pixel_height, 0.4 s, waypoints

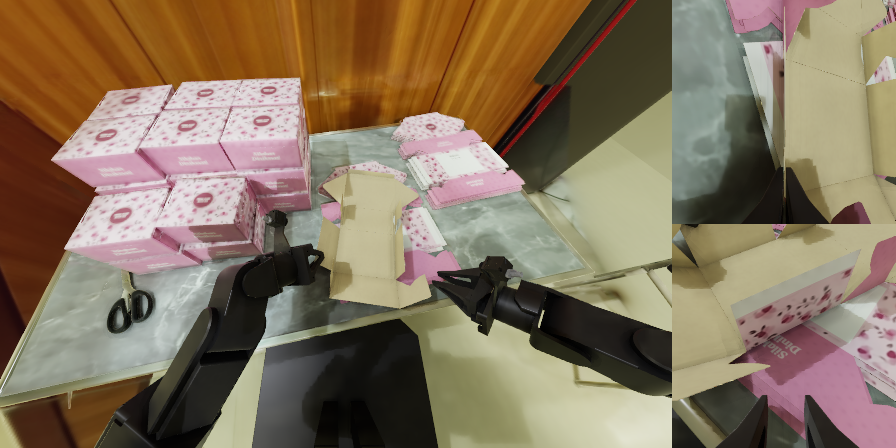R 205 398 105, -64 55 53, 63 -1 77, 20. L -37 410 159, 58 64 50, 78 -61 -12, 1. Base. Camera 457, 0 86 50, 100 0 0

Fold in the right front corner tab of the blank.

R436287061500500500501 L319256048500500500499 B500500500
